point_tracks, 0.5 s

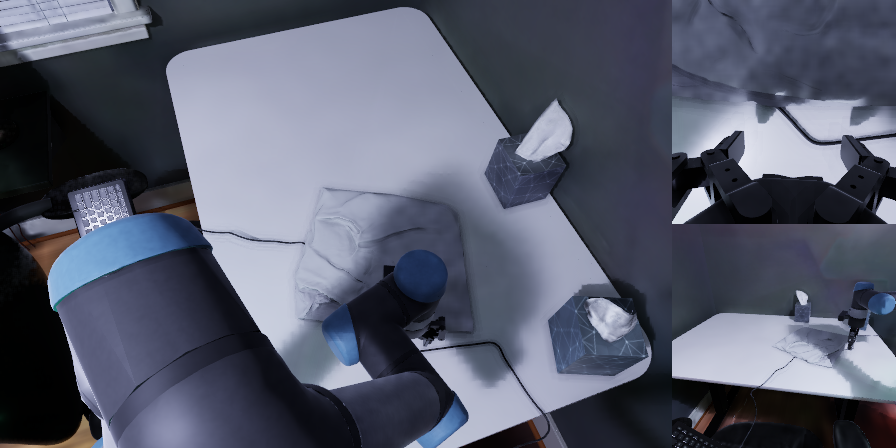R 124 220 952, 1 52 85, 100 4 -4, 85. Camera 961, 0 -52 -85
0: (408.3, 316.6, 0.850)
1: (373.5, 337.8, 0.954)
2: (428.6, 340.8, 0.950)

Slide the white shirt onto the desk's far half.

0: (407.0, 317.9, 0.853)
1: (372.1, 339.1, 0.957)
2: (427.0, 342.1, 0.954)
